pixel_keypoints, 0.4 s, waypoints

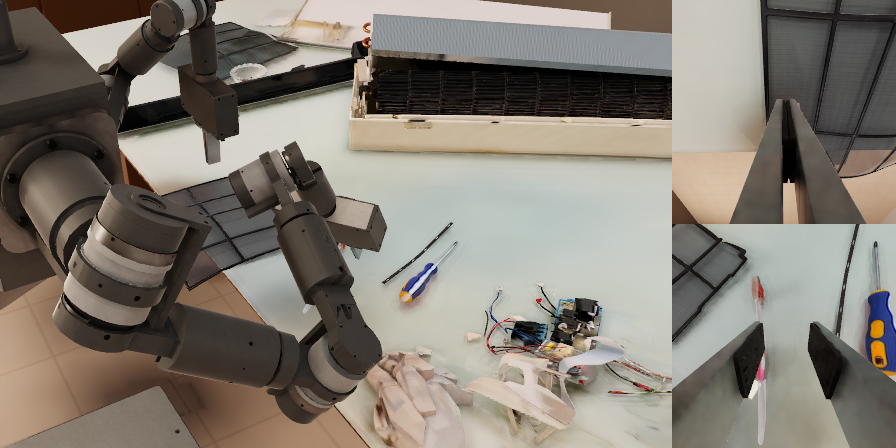R 17 37 1407, 22 39 89, 92 21 -32, 34. L -234 -129 1638, -1 82 57, 54 48 -69, 0. Camera 898, 0 -82 -57

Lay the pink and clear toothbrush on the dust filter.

R477495494474535494508545495 L373313500380402500376395500
